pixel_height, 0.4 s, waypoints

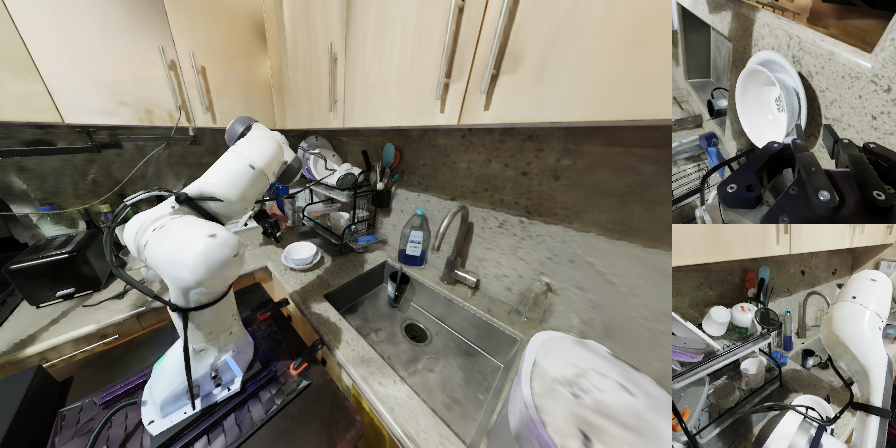R -274 474 838, 62 70 -36, -61 71 35, 28. Camera 561, 0 42 91, 100 -1 0

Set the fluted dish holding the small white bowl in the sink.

R288252038501500500494
